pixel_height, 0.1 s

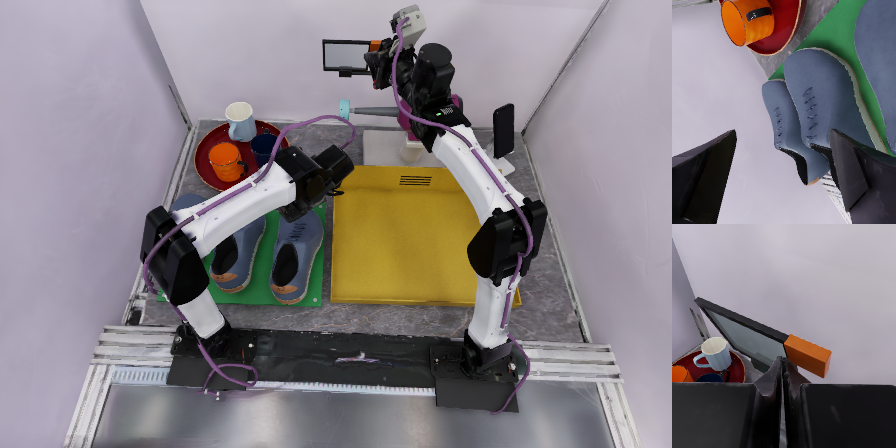R 79 490 706, -52 -10 85, 85 -1 52, 0. L -134 677 482, -37 69 62, 43 72 -55, 83. Camera 903, 1 86 50, 100 -2 0

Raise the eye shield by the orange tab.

R369055413500501500500 L273190226500500500501
